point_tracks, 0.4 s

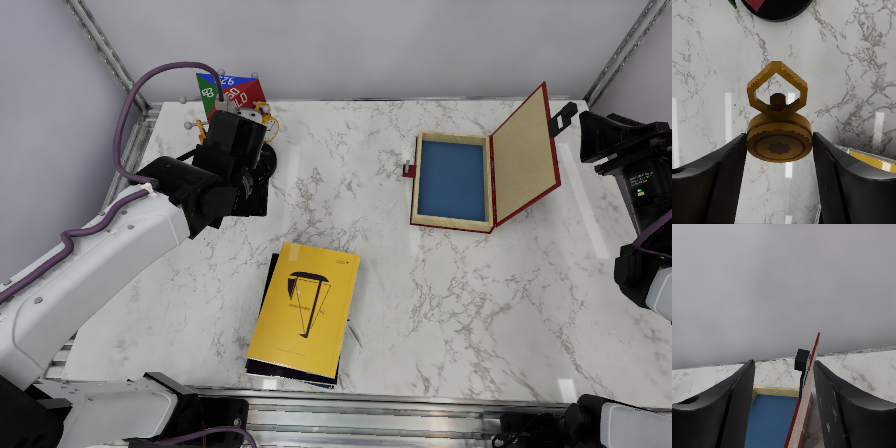R 392 -157 547, -9 -97 24, 96 -2 29, 47. L -168 -46 649, -13 -22 97, 99 8 15, 52. Camera 704, -5 -48 -87
0: (627.0, 194.7, 0.518)
1: (586.8, 115.4, 0.537)
2: (620.9, 118.2, 0.557)
10: (228.9, 210.3, 0.533)
11: (259.9, 199.5, 0.654)
12: (217.6, 195.8, 0.644)

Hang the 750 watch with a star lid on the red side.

0: (627.1, 194.7, 0.518)
1: (587.1, 115.4, 0.537)
2: (620.6, 118.2, 0.556)
10: (281.6, 179.0, 0.533)
11: (274.6, 151.3, 0.638)
12: (244.1, 166.5, 0.625)
